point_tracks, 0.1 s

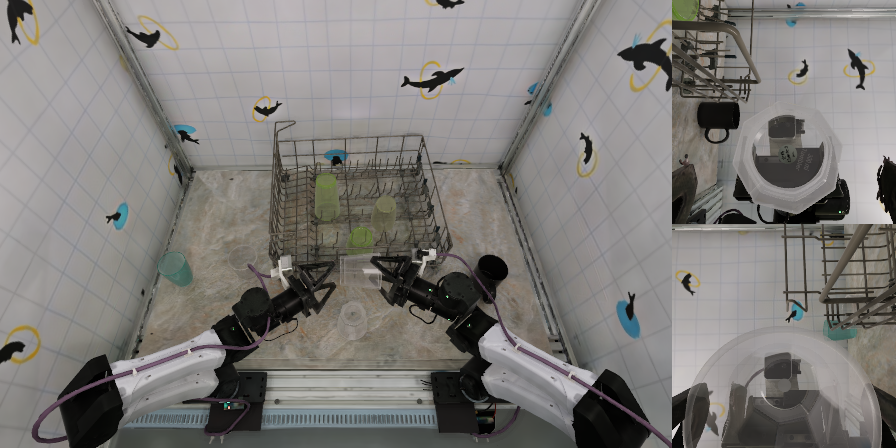R 90 104 812, -86 -40 31, 3 58 81, 82. L -13 119 803, 82 -47 33, -1 -58 -81, 95. Camera 971, -2 -57 -82
0: (425.0, 294.0, 0.774)
1: (376.9, 258.6, 0.770)
2: (374.1, 280.0, 0.853)
10: (284.4, 306.2, 0.764)
11: (329.7, 264.4, 0.757)
12: (331.0, 288.0, 0.850)

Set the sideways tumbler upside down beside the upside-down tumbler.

0: (419.4, 298.5, 0.769)
1: (371.9, 261.7, 0.772)
2: (370.1, 282.0, 0.849)
10: (286.4, 309.2, 0.759)
11: (330.4, 265.4, 0.753)
12: (332.1, 289.0, 0.847)
